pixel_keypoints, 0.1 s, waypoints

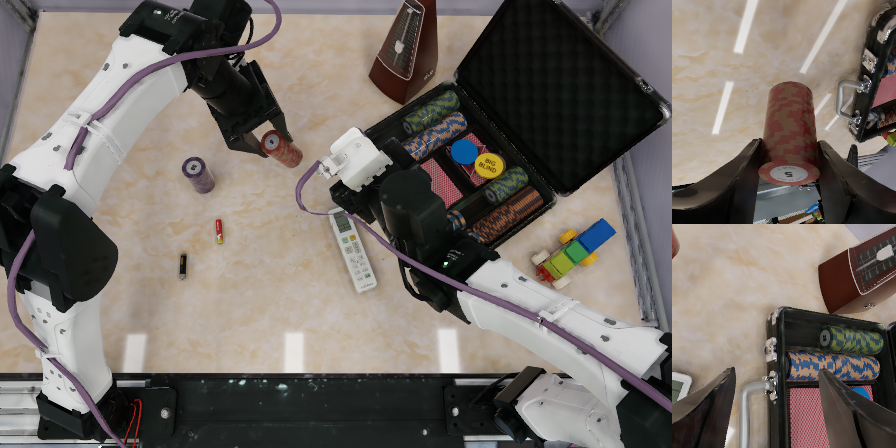R 59 -85 704, -34 -70 63, 76 -60 -26, 61. L -96 -129 717, 33 20 92, 84 -51 -19, 39. Camera 779, 1 -31 -95

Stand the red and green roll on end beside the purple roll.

R613473480552440503595383514 L404333520437385529426395514
